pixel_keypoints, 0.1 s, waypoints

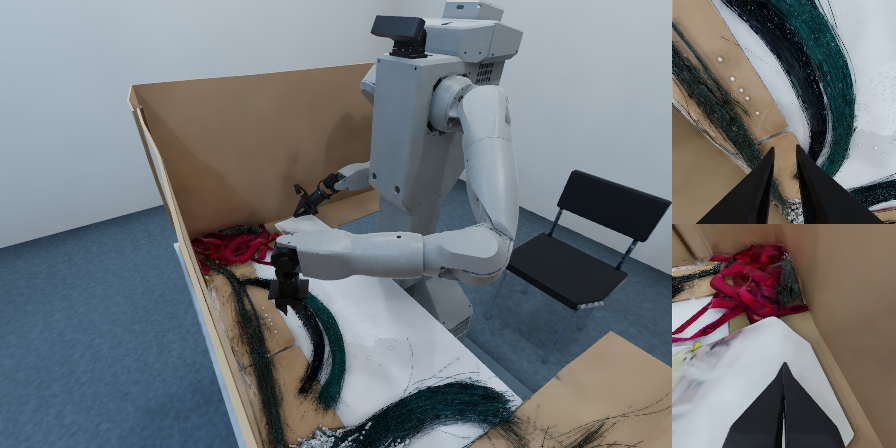R -170 -38 1390, -77 61 18, -25 -54 80, 0. L -124 242 909, -1 81 59, 100 -1 3, 24. Camera 821, 0 -83 -56

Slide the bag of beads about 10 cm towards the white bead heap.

R483467510462495510461491510 L453584503466629503447629502
